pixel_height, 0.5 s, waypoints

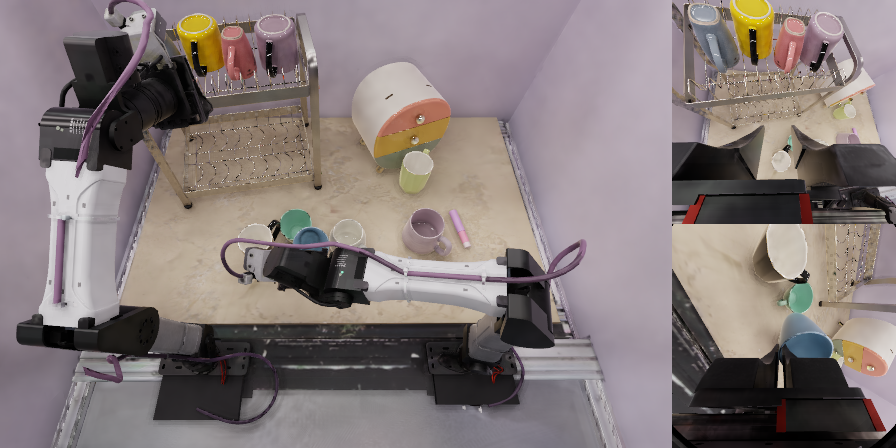R -59 687 292, -40 73 56, 14 -55 82, 5. L -251 435 484, 12 44 89, 98 -19 -4, 42. Camera 858, 0 87 49, 100 -1 0

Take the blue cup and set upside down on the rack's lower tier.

R304246197557479502495 L228151366463505471540
